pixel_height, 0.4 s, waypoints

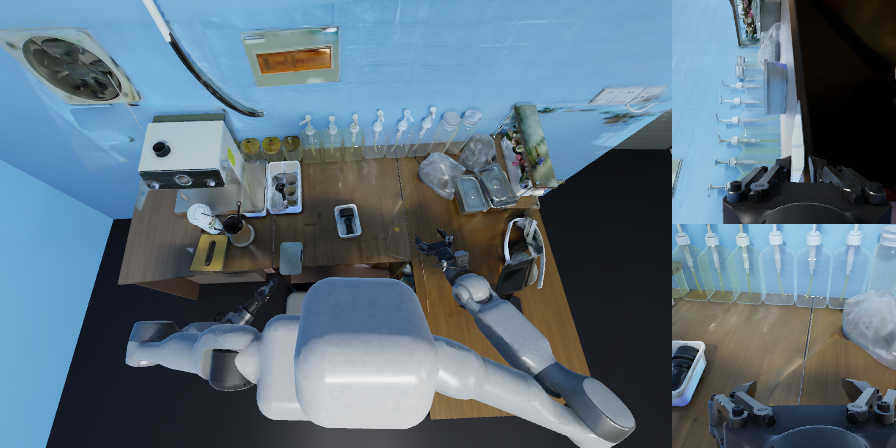R 339 1064 368, -20 58 79, 97 0 24, 89. L -251 1266 229, 62 10 78, -5 99 -9, 21. Camera 1276, 0 94 35, 100 0 0

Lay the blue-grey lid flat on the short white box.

L279275004507499497501
